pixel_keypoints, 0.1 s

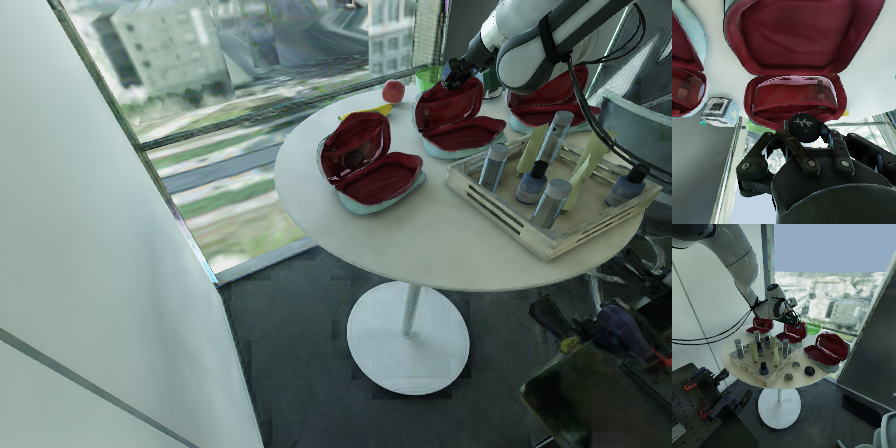R 312 -380 848, -19 10 98, -93 30 -21, 55. Camera 500, -8 -71 -70

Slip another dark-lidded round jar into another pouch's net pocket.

R645242507622283501611287511
